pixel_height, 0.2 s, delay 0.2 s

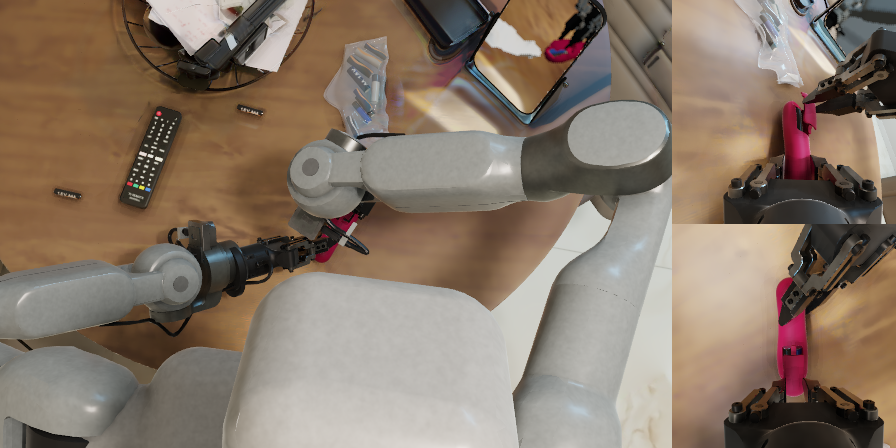R 27 1297 365, 14 97 18, -84 2 54, 21. L -12 1317 304, 78 52 35, 62 -73 -28, 29. Camera 1345, 0 97 24, 100 0 0

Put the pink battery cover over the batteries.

R353202044500499500487 L328239028500500500471
